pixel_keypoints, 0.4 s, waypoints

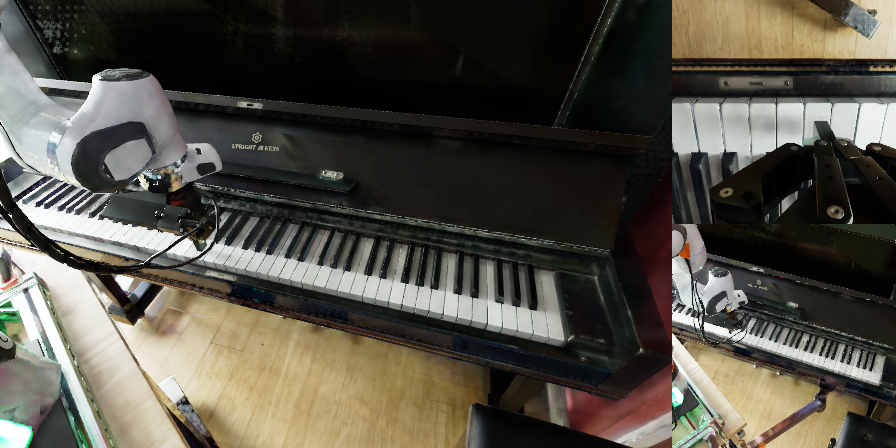R -275 41 720, 4 71 71, -96 -18 23, 0. Camera 549, -5 -70 -71

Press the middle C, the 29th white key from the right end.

R345463502371531502363528502
